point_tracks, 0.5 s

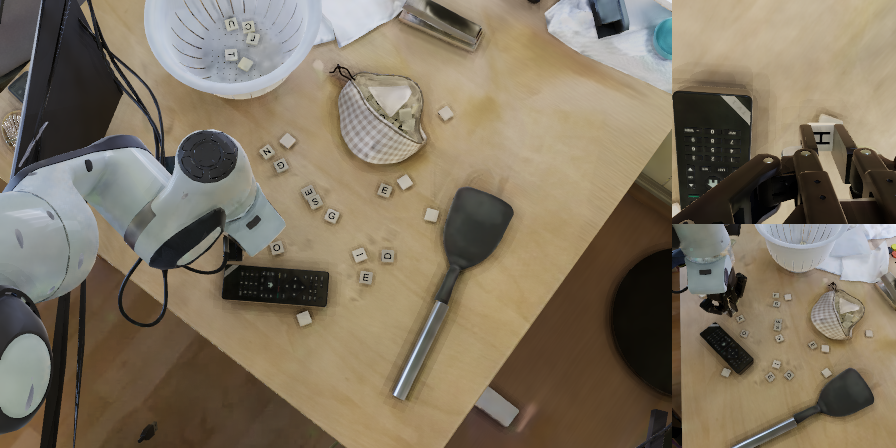R -145 10 1412, 1 26 97, 0 -97 26, 17. Camera 1421, 0 -26 -97
0: (230.6, 208.7, 1.297)
1: (240.0, 242.6, 1.408)
2: (240.7, 218.7, 1.417)

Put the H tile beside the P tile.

0: (157.4, 213.2, 1.312)
1: (171.5, 240.6, 1.426)
2: (172.2, 228.0, 1.431)
